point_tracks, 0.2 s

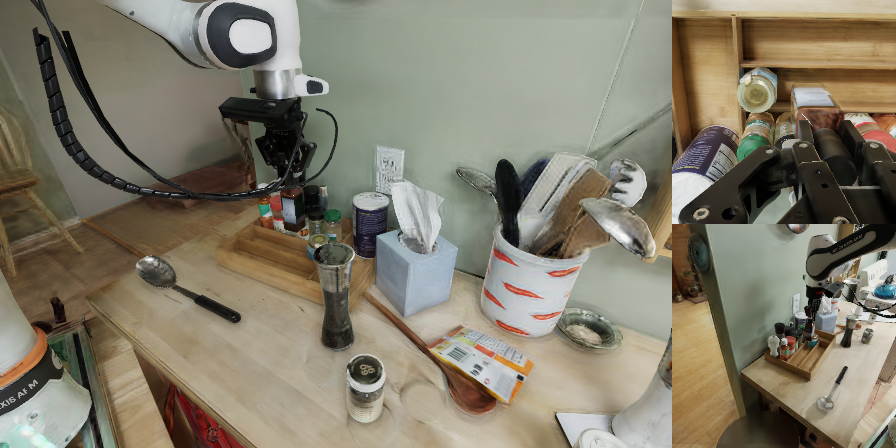R -99 -90 711, 2 87 50, -87 -23 43, 27. Camera 500, -3 -86 -51
0: (283.1, 123.1, 0.651)
1: (297.9, 183.0, 0.701)
2: (279.9, 179.2, 0.721)

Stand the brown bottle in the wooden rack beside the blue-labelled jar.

0: (285.7, 148.3, 0.675)
1: (295.3, 203.0, 0.732)
2: (287.8, 201.2, 0.740)
